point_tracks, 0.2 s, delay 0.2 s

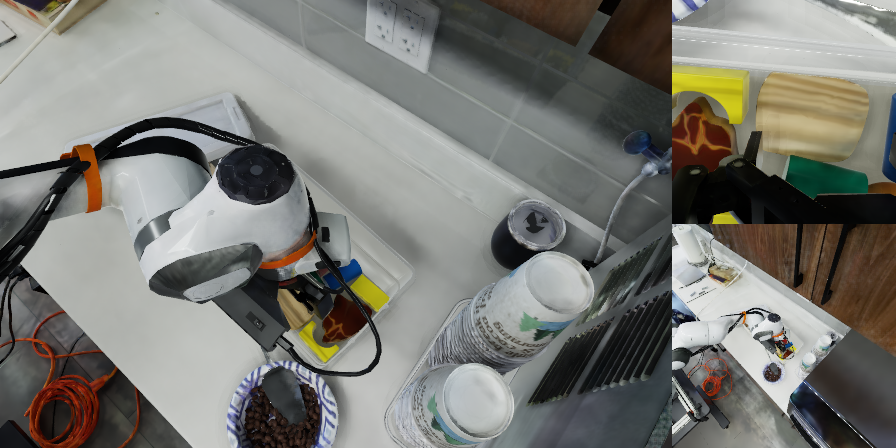R -69 107 713, 1 45 89, -76 -58 30, 88. Camera 707, 0 -46 -89
0: (284.3, 263.2, 0.606)
1: (318.2, 313.0, 0.697)
2: (268.5, 270.5, 0.729)

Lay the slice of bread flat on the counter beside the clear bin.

0: (284.3, 266.2, 0.610)
1: (317.3, 316.0, 0.701)
2: (267.3, 273.8, 0.732)
